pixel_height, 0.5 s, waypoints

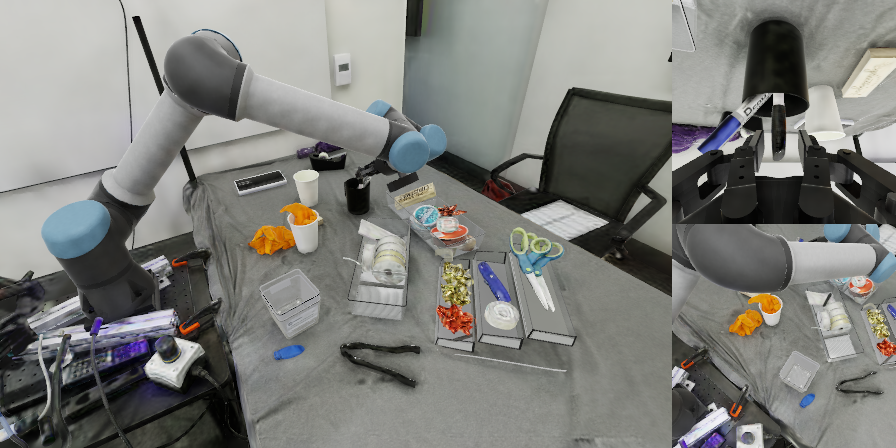R 57 456 925, -50 56 66, -79 0 -61, 32. Camera 616, -4 57 82, 100 7 0

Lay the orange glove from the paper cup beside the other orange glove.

R348164210468473467516
